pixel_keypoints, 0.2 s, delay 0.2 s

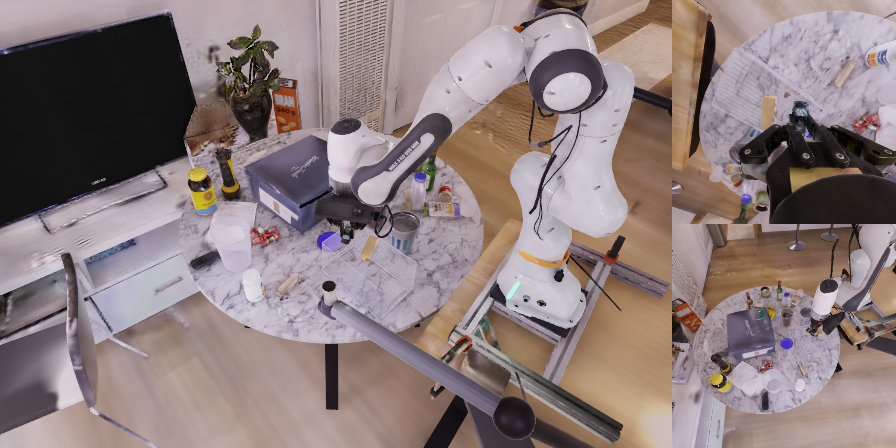R 32 24 1225, 3 70 71, -97 -15 19, 26. Camera 1074, 0 -71 -70

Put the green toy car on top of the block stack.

R532462491534513492526510489
